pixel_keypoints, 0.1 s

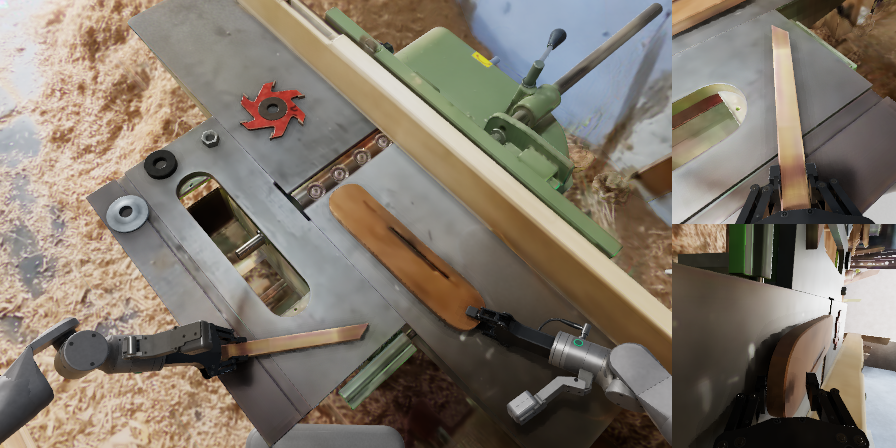R 254 173 860, -79 -26 56, -33 -59 -74, 37. L -170 224 836, 80 13 59, 16 90 -41, 24. Camera 878, 2 -42 -91

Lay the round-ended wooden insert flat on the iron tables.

R715682484649655493644632490 L338693504406719498403662510
